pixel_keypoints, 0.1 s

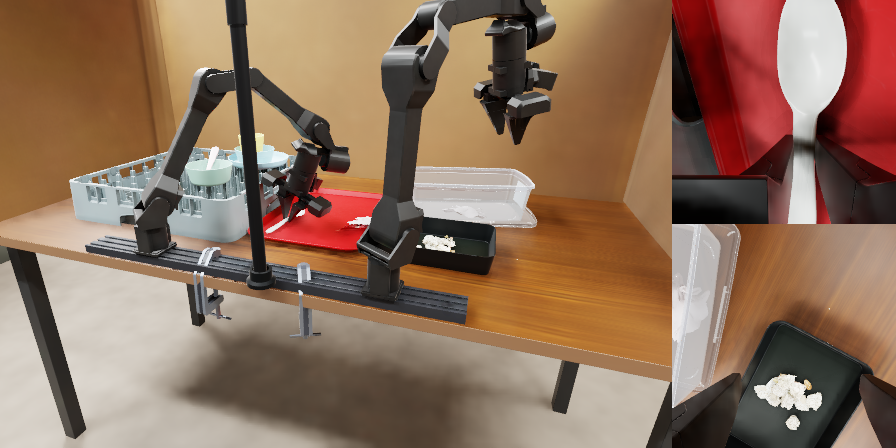R 340 -179 830, 20 85 49, 13 47 -87, 63. L -124 -19 1083, -34 81 48, 82 50 -28, 10. Camera 404, 0 -93 -37

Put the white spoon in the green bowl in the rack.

R671273500660356503682376497 L467423494457486495450481493
